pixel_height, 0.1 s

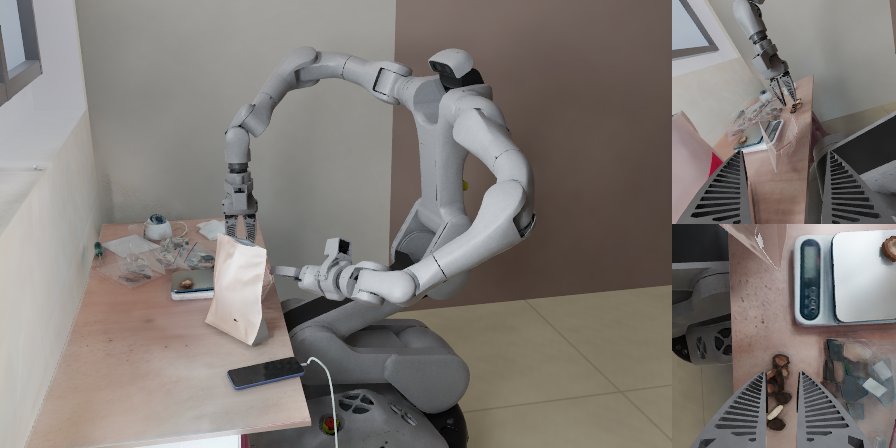R -278 787 1923, 1 100 -9, -99 -1 -16, 40. L -106 716 1580, -54 32 78, 81 46 37, 103. Base. Camera 834, 0 34 94, 100 0 0

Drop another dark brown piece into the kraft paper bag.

R243255039501501500501 L293277119500500500501 B500500500
